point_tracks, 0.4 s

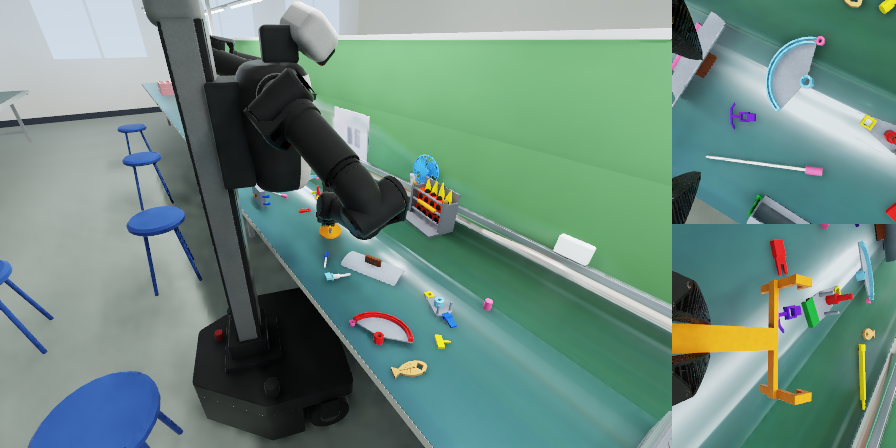R -18 -19 1191, 4 10 99, 100 2 -4, 24. L -233 -439 1480, -16 87 46, -52 33 -79, 92. Camera 647, 0 -86 -51
0: (329.6, 215.1, 1.072)
1: (325.8, 218.9, 1.192)
2: (337.1, 219.1, 1.190)
10: (289.6, 106.6, 1.424)
11: (279.7, 133.8, 1.435)
12: (294.7, 131.7, 1.524)

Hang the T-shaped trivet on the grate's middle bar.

0: (329.8, 214.5, 1.071)
1: (327.6, 218.3, 1.192)
2: (335.8, 218.4, 1.190)
10: (290.3, 107.0, 1.426)
11: (280.4, 134.2, 1.437)
12: (295.6, 132.2, 1.525)
